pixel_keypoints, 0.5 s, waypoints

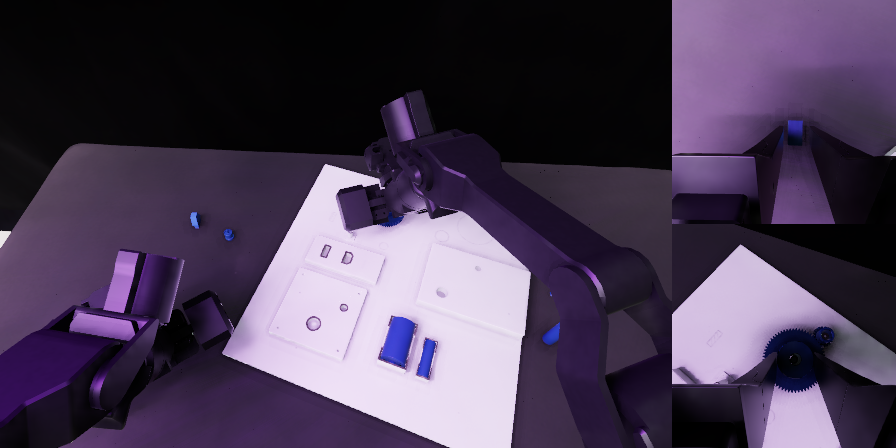R 87 -30 637, -14 12 98, 96 -24 16, 31. L -233 161 511, -24 19 95, 85 -43 30, 23. Camera 540, 0 -58 -82

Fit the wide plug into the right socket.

R575457511538482509564474508 L307700508345668508311696505
